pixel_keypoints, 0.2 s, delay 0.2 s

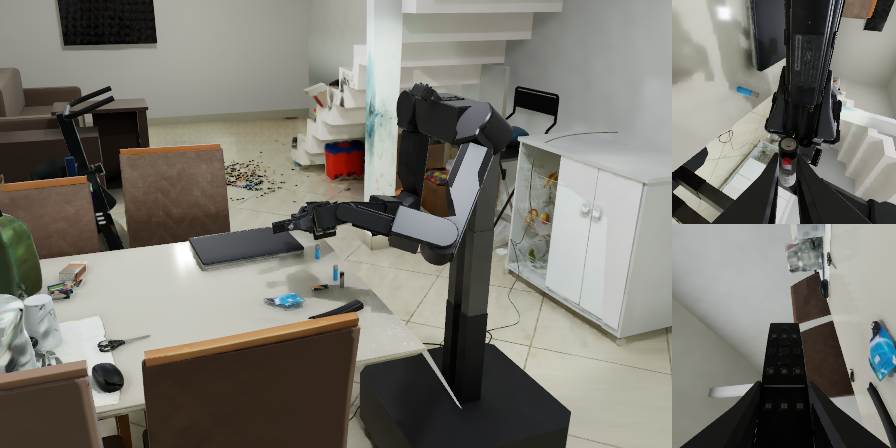R -113 -4 1895, -61 20 -77, 12 98 16, 35. L -53 -3 1847, -15 9 98, -20 -98 5, 13. Camera 813, 0 -94 -34

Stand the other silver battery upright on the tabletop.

R488487500463493501463502499 L487491498482492498483502498
